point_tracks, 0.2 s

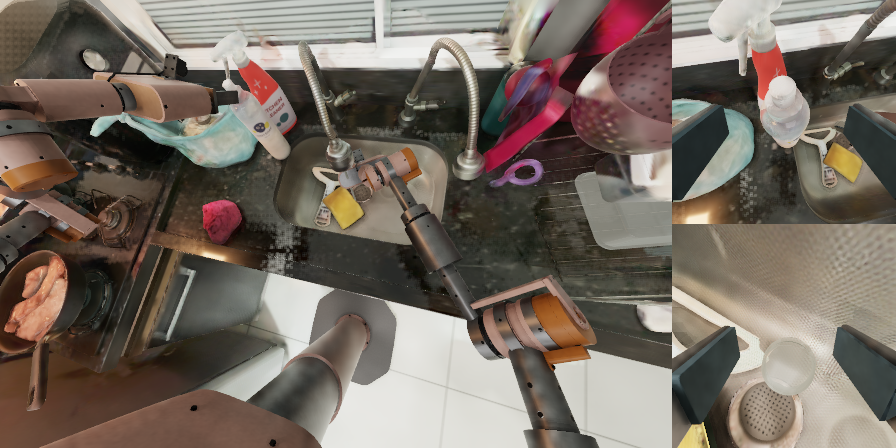R 77 -184 761, 0 -32 95, 94 -33 -11, 61. L -238 -258 466, 41 -47 78, 90 33 -28, 78. Camera 752, -20 -25 -95
0: (364.2, 170.8, 0.648)
1: (348.1, 171.4, 0.766)
2: (372.0, 162.3, 0.757)
10: (153.6, 96.1, 0.372)
11: (234.8, 97.8, 0.452)
12: (197.1, 89.2, 0.480)

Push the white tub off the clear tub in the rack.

0: (363.8, 168.9, 0.637)
1: (353.4, 167.6, 0.753)
2: (365.9, 162.9, 0.748)
10: (152.2, 95.4, 0.371)
11: (233.8, 96.7, 0.451)
12: (195.9, 88.1, 0.478)
